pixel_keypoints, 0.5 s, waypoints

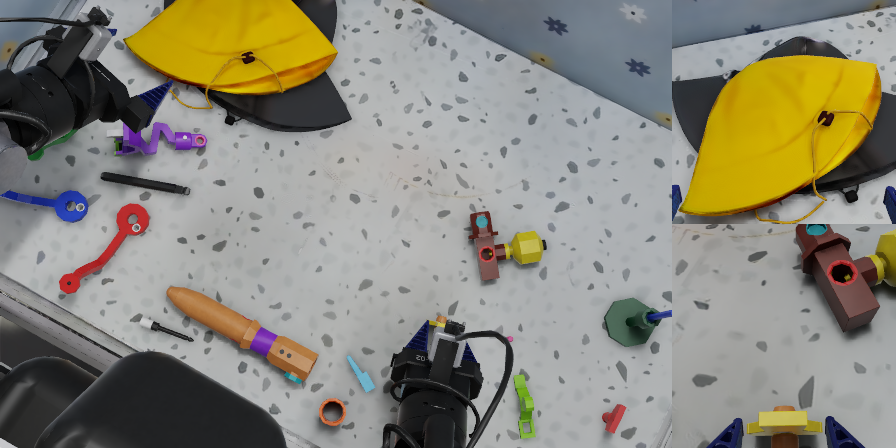R 153 151 1245, 16 -64 75, 98 20 -4, 43. L -260 -218 1145, 54 -49 68, 73 67 -11, 103. Camera 1317, 0 -18 -98

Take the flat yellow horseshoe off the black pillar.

R600746505599647504613652505
